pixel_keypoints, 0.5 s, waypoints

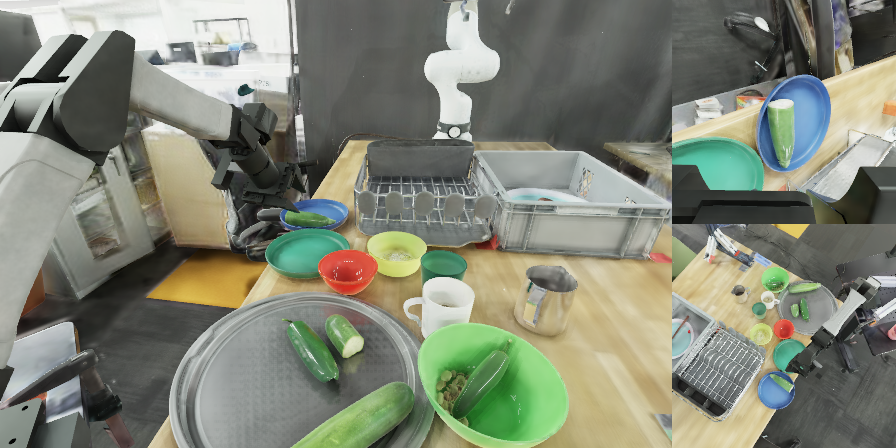R -84 -55 762, 22 40 89, 25 -90 35, 50. Camera 405, -5 -89 -46

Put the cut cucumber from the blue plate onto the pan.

R444429543459488539465452537
